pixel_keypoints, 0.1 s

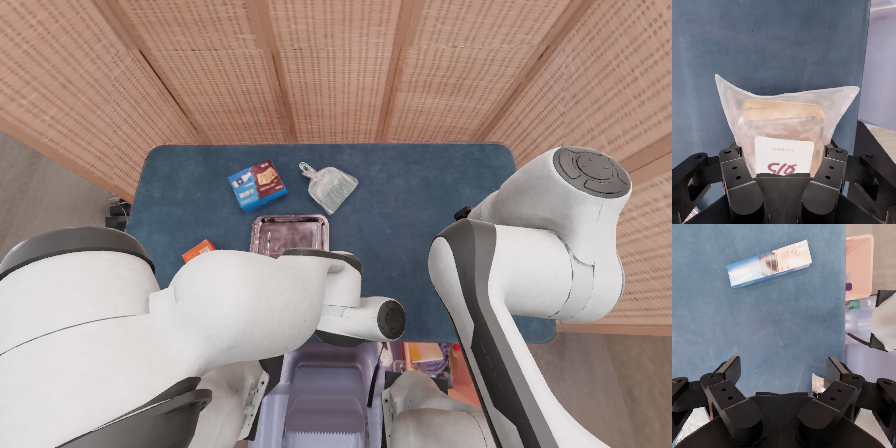R 247 65 568, 0 36 93, -11 93 -36, 85. L 5 270 799, -31 29 91, -14 93 -34, 62. Camera 861, 0 -34 -94

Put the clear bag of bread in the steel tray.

L516638480500657484503617481
